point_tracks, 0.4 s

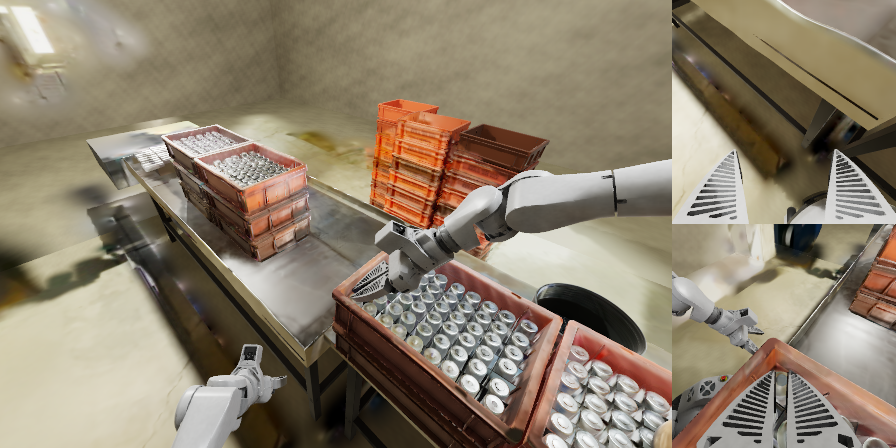R 52 166 649, -64 55 54, 17 -58 80, 14. L -215 462 806, -2 41 91, 100 2 2, 119. Base. Camera 799, 0 -81 -58
0: (395.8, 270.4, 0.584)
1: (357.1, 299.2, 0.635)
2: (358.6, 288.0, 0.662)
10: (253.4, 384.8, 0.697)
11: (287.0, 379.7, 0.808)
12: (240.3, 379.0, 0.805)
base: (0.000, 0.000, 0.000)

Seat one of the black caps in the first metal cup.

0: (396.1, 270.4, 0.584)
1: (357.0, 301.6, 0.629)
2: (359.1, 285.8, 0.668)
base: (0.000, 0.000, 0.001)
